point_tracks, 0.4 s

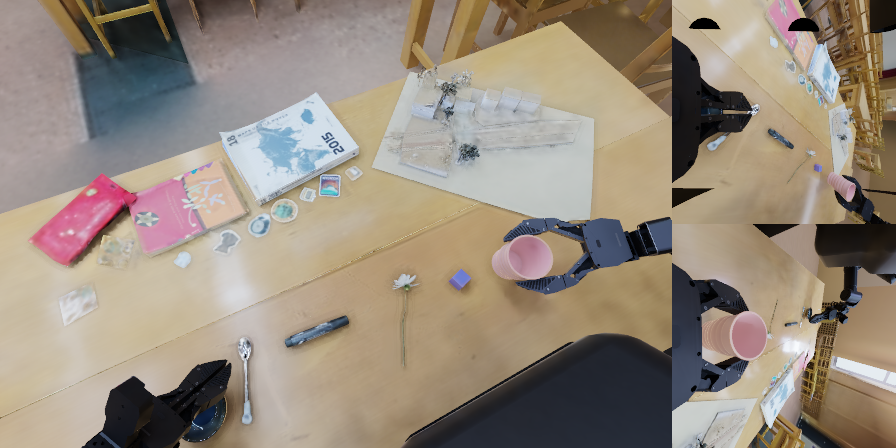R 326 70 668, -88 25 40, -17 -96 23, 77. L -199 257 624, 39 -22 90, 84 50 -24, 6. Camera 741, 0 -43 -90
0: (585.0, 247.0, 0.620)
1: (517.9, 287.4, 0.656)
2: (503.3, 236.5, 0.679)
10: (165.7, 420.1, 0.516)
11: (227.2, 375.5, 0.621)
12: (216.1, 366.8, 0.627)

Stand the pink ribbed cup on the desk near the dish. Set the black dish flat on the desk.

0: (585.1, 247.1, 0.620)
1: (514.9, 276.6, 0.661)
2: (506.4, 246.8, 0.674)
10: (140.1, 452.8, 0.493)
11: (224.8, 413.7, 0.589)
12: (181.4, 378.3, 0.612)
